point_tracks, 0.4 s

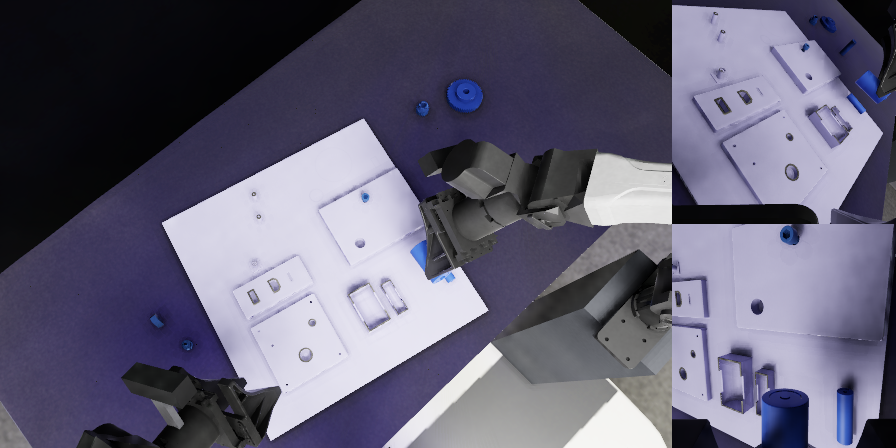R 150 68 816, -52 37 77, 75 -25 62, 29. L -108 227 763, 49 -56 67, 82 2 -57, 61. Camera 880, 0 -30 -95
0: (500.2, 242.5, 0.723)
1: (428.1, 275.6, 0.801)
2: (449.3, 265.6, 0.831)
10: (199.8, 465.5, 0.682)
11: (279.8, 396.7, 0.740)
12: (235.6, 385.3, 0.786)

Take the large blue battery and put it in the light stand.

0: (506.4, 224.3, 0.753)
1: (427.1, 267.1, 0.769)
2: (428.9, 267.0, 0.788)
10: (276.1, 396.9, 0.684)
11: (338.9, 313.7, 0.709)
12: (312.3, 322.2, 0.778)
